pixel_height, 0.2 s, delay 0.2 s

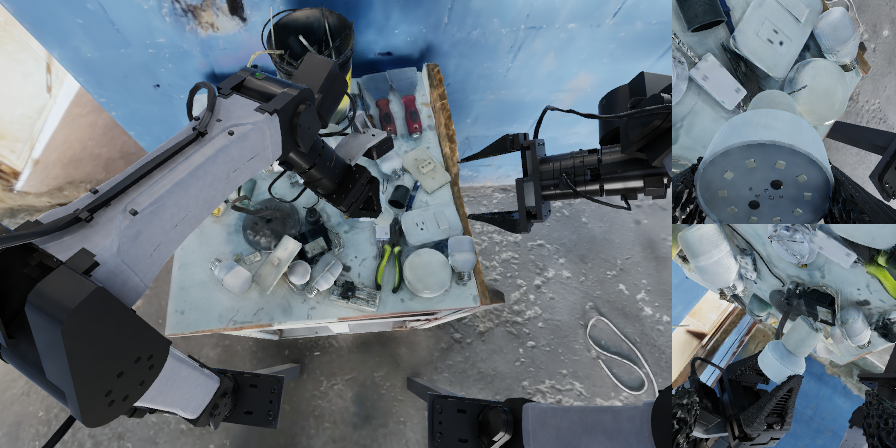R 180 407 219, -76 61 21, 14 48 -87, 81. L 23 453 218, 55 83 -12, 59 -48 -66, 53. Camera 613, -5 92 38, 100 5 0

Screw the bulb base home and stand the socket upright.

R494181216531486465505 L353214136503497546494
